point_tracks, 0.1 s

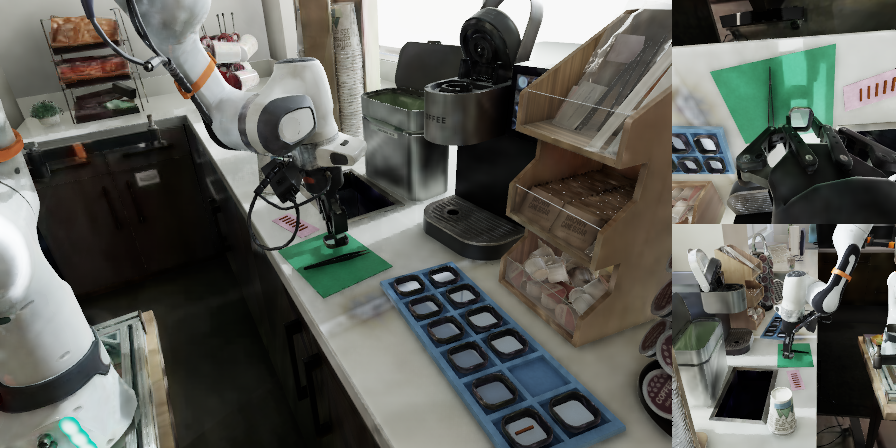R 1 24 861, 20 84 51, -32 -44 84, 41. Camera 468, -9 -87 -49
0: (324.0, 183.4, 0.800)
1: (341.6, 243.3, 0.836)
2: (331.7, 229.3, 0.887)

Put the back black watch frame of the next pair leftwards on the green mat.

0: (326.6, 184.4, 0.807)
1: (340.9, 239.2, 0.859)
2: (337.6, 234.3, 0.877)
